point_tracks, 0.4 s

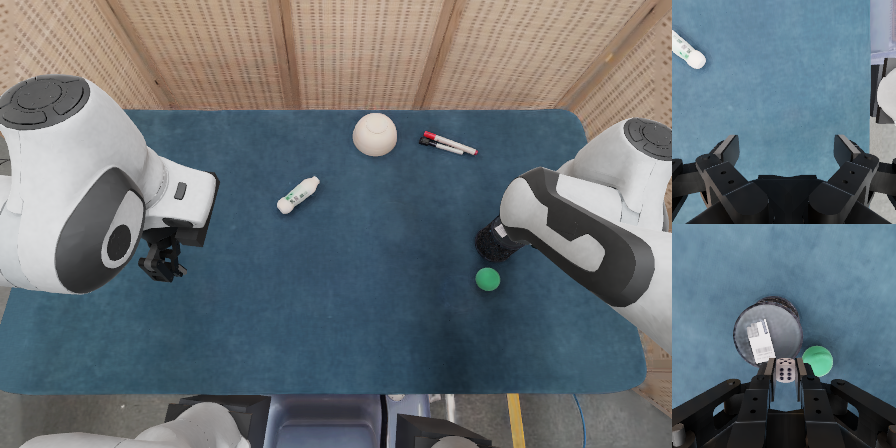R 364 16 755, -2 35 93, 32 89 -33, 17. L -233 29 604, -1 39 92, -11 91 -39, 85. Camera 873, 0 -35 -94
0: (555.6, 207.8, 0.643)
1: (517.4, 223.6, 0.761)
2: (526.2, 240.4, 0.749)
10: (155.0, 210.4, 0.494)
11: (178.2, 275.0, 0.584)
12: (195.9, 212.5, 0.625)

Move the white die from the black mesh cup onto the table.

0: (554.5, 209.4, 0.642)
1: (519.5, 228.8, 0.757)
2: (524.3, 238.0, 0.750)
